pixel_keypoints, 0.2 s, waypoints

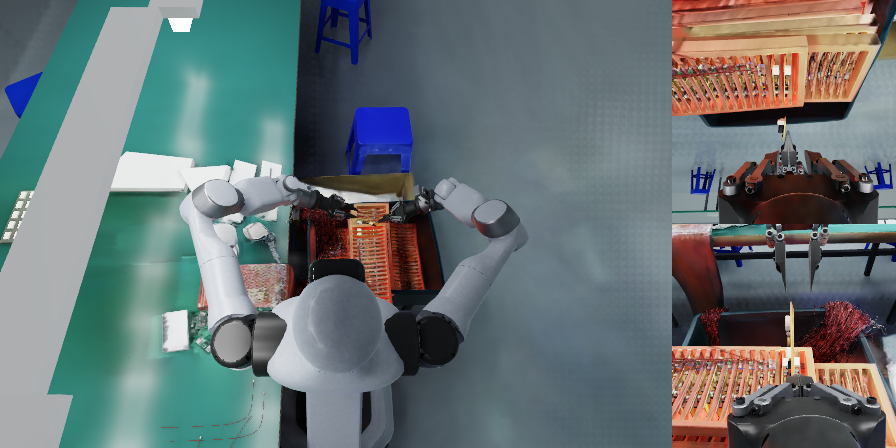R 170 -10 1453, -75 32 58, -1 -89 46, 2. L 74 -39 1400, 83 24 50, -1 -89 45, 30. Camera 1265, 1 -46 -89

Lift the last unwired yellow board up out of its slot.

R570481499544498501543495497 L493472500519478498520491502
